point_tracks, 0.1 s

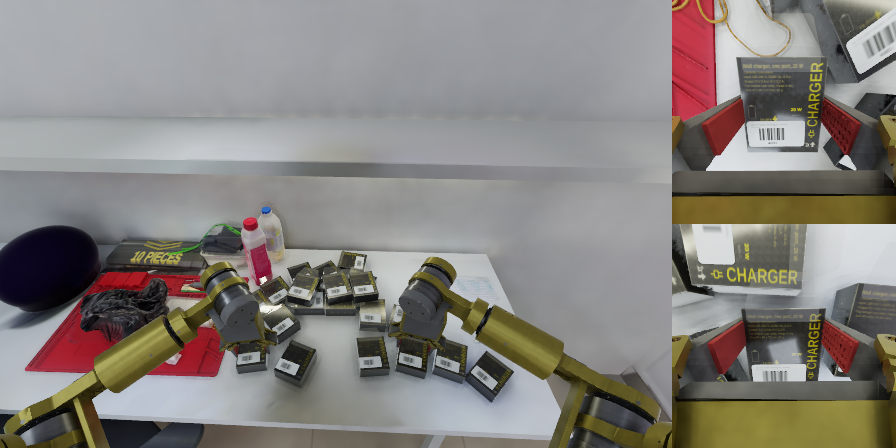R 205 323 845, 5 68 74, 96 18 -23, 71. L -218 332 837, -1 67 74, 99 -8 9, 71. Base. Camera 805, -1 -78 -63
0: (420.4, 326.4, 0.757)
1: (396.6, 341.9, 0.856)
2: (431.3, 351.1, 0.835)
10: (243.6, 331.1, 0.748)
11: (270.3, 348.7, 0.841)
12: (235.1, 352.8, 0.833)
base: (0.000, 0.000, 0.000)

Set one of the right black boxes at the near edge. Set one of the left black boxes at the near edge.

0: (420.7, 326.2, 0.755)
1: (404.7, 343.9, 0.849)
2: (423.7, 348.9, 0.838)
10: (243.1, 331.4, 0.745)
11: (261.9, 350.1, 0.836)
12: (242.5, 352.3, 0.831)
